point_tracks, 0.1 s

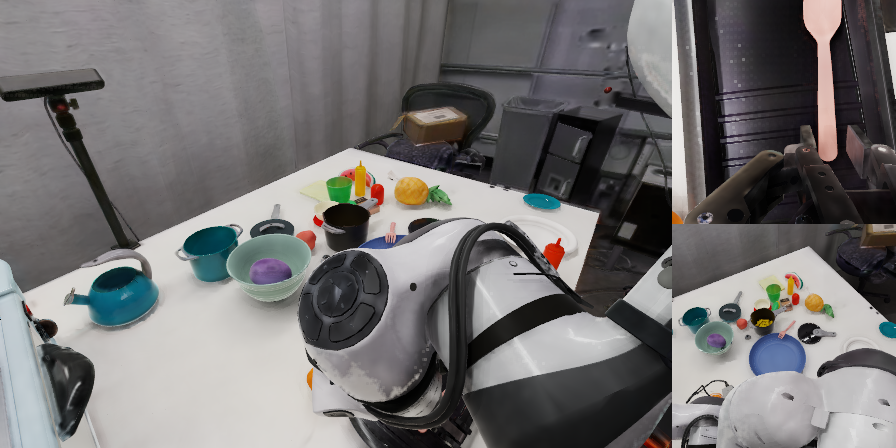R 125 260 457, 36 62 70, 67 35 -66, 30. Camera 496, -2 -85 -53
0: (408.4, 389.3, 0.373)
1: (411.9, 400.0, 0.473)
2: (442.5, 426.3, 0.441)

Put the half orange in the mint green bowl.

0: (397.3, 391.0, 0.374)
1: (403.0, 402.4, 0.474)
2: (432.3, 428.5, 0.441)
